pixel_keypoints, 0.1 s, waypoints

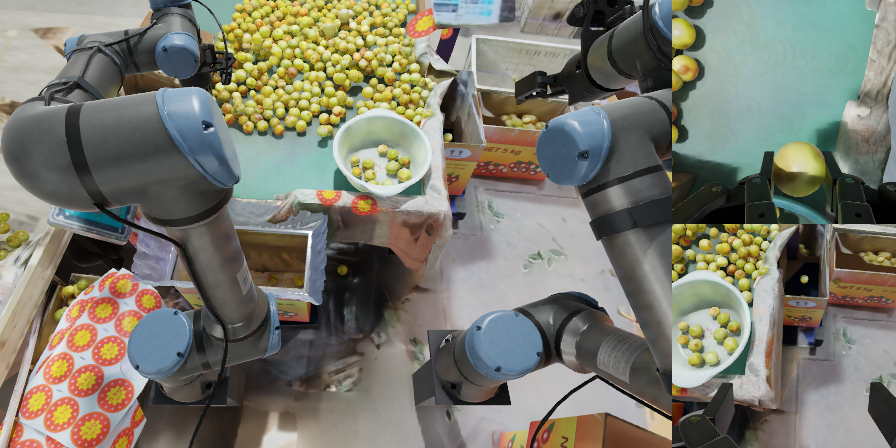R 369 -221 713, -3 -2 100, 100 1 3, 88. L -321 -265 1019, 0 55 83, 7 83 -55, 34. Camera 1333, 2 -50 -87

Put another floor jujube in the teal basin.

L315291564333351567334343548
